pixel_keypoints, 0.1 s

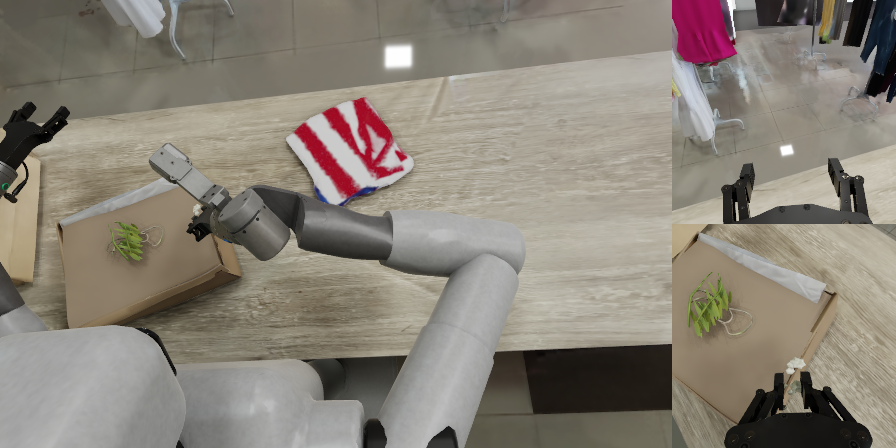R -242 -16 744, -54 -7 84, 59 -75 32, 17. L -560 -220 798, 25 -84 48, 96 17 -22, 72. Camera 865, -12 -26 -96

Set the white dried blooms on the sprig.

R338502477321507486334487483 L174402500
